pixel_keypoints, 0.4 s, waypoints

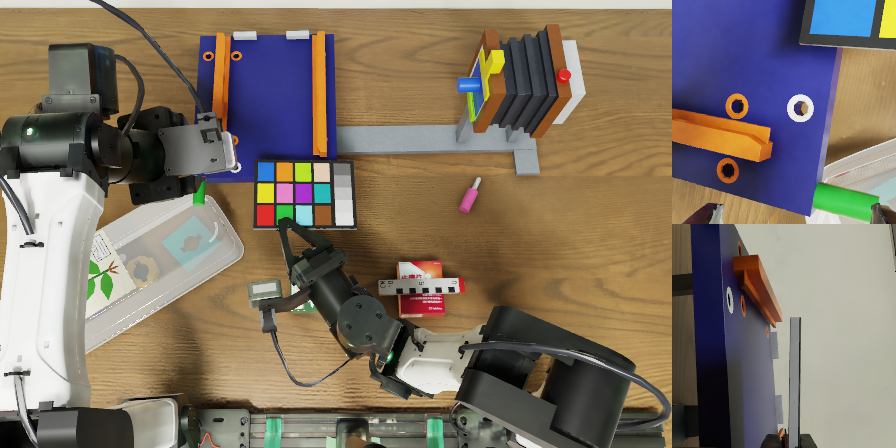R -66 4 756, -56 -78 27, 10 -38 -92, 3. L -181 -81 713, 35 -8 93, 16 99 2, 42. Camera 890, 1 -33 -94

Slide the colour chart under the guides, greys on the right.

R470621520425516516423510521 L294400500363437500355371500
